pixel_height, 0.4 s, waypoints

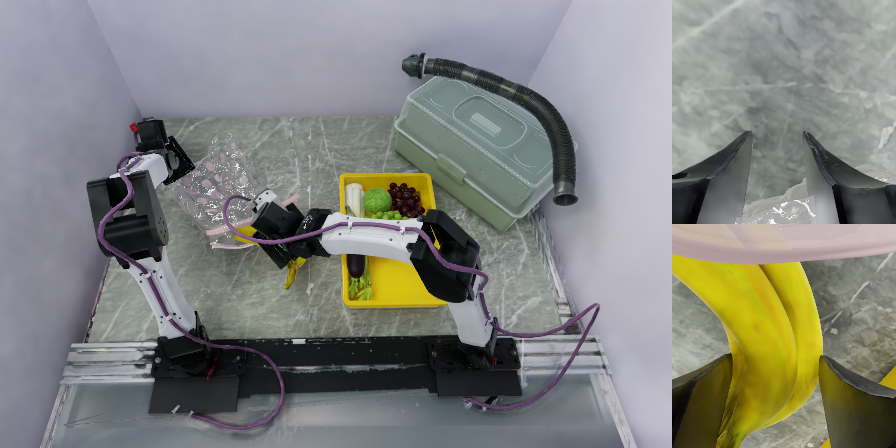R -97 864 453, -31 79 53, 73 -16 67, 65. L -408 887 687, -22 74 64, 82 -22 53, 40. Camera 942, 1 86 51, 100 -1 0

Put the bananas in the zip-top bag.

R289245074500499501461 L181172054499501499501
